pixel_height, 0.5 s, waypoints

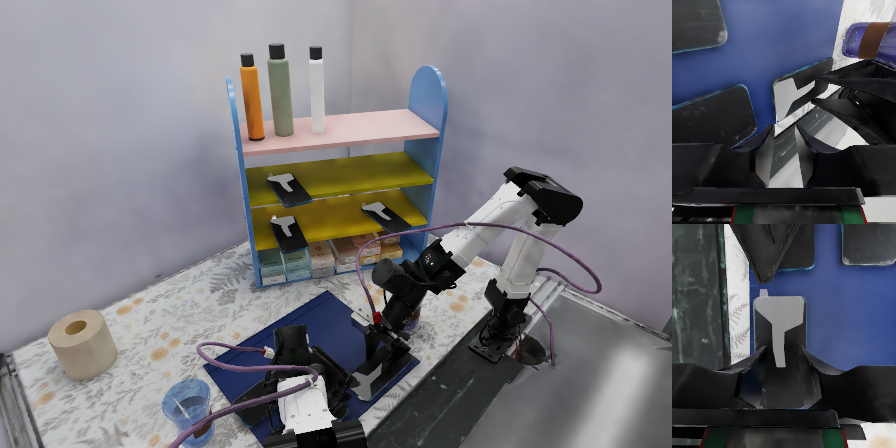R 85 708 560, -53 70 -48, -68 -1 73, 38. L 24 696 489, 37 69 62, 53 -70 47, 26. Camera 750, 0 54 84, 100 0 0

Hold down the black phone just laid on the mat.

R376364043496495502501 L349394041492497500499
